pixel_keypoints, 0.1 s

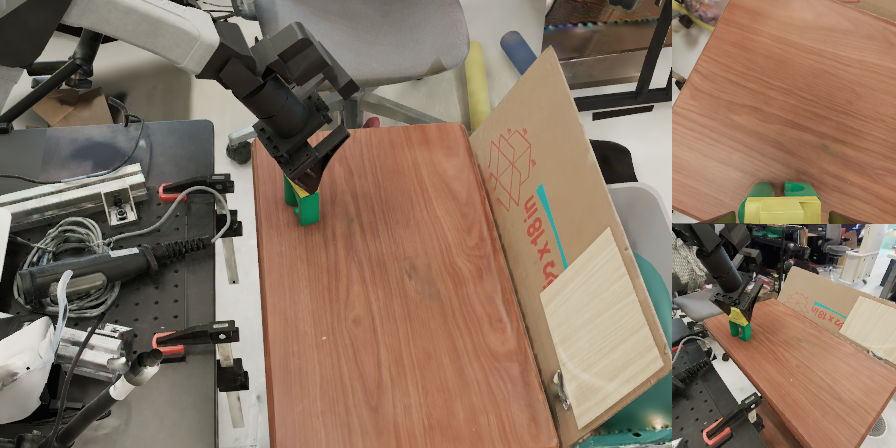R -54 -75 1317, 45 40 80, 47 65 -59, 74. Camera 1009, 0 -67 -74

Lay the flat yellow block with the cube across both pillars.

R409323469448352469476409468
